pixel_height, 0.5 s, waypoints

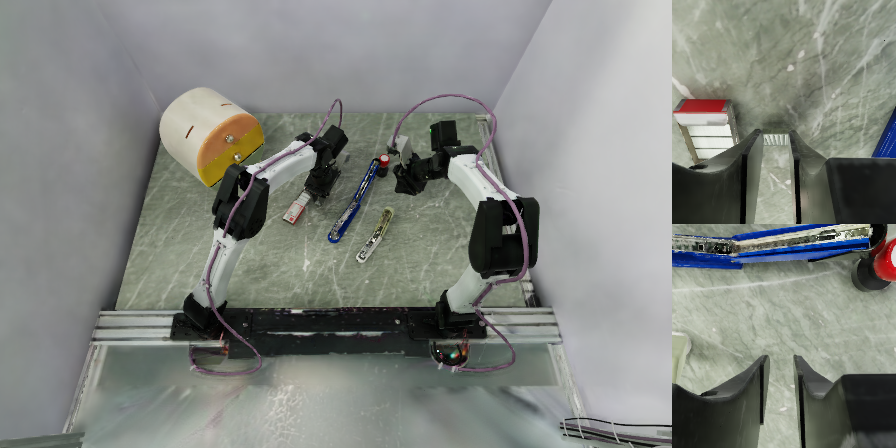R 186 826 554, -62 72 30, 44 0 90, 19. L -41 914 564, 9 98 18, 87 1 -48, 18. Camera 936, 1 89 46, 100 -1 0

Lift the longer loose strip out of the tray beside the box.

R399186109501500499499 L320200014498499502498
